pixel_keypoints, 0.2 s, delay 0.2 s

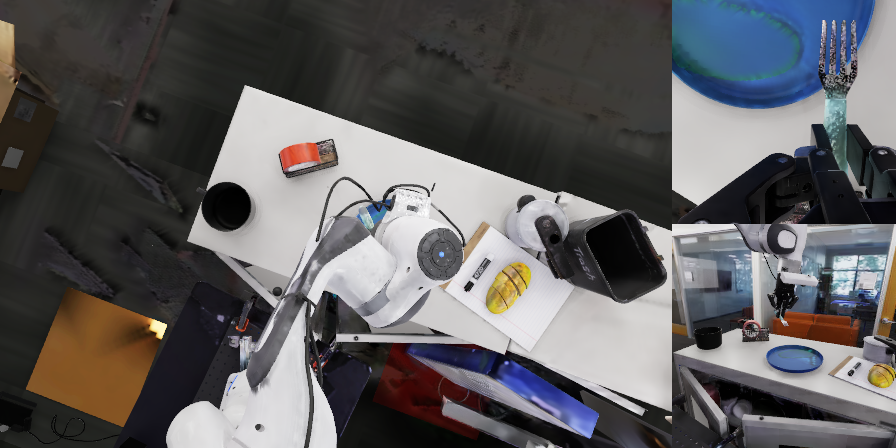R 83 16 813, -15 -7 99, -87 49 -10, 17. Camera 1003, 0 -4 -100

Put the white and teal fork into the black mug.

R524514482511500482504508483
